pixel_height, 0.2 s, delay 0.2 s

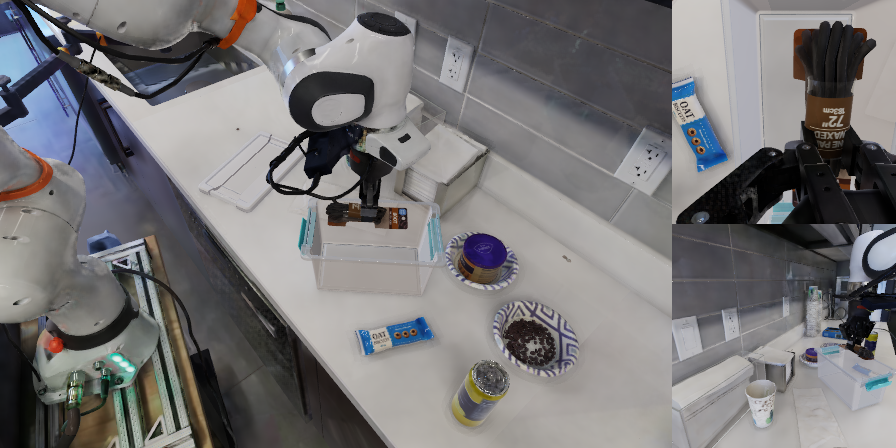R 58 575 532, 0 100 0, 7 0 100, 23. Camera 758, 0 75 66, 100 0 0

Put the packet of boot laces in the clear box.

R369236117494500501478
